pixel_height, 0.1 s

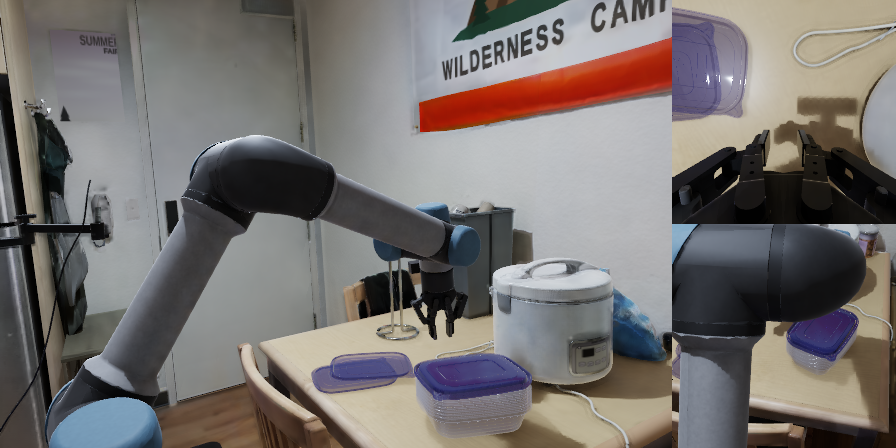R 226 379 1044, 6 99 10, 99 -7 12, 30. Camera 507, -1 11 99, 100 6 0

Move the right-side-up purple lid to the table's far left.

R437329117496504518501
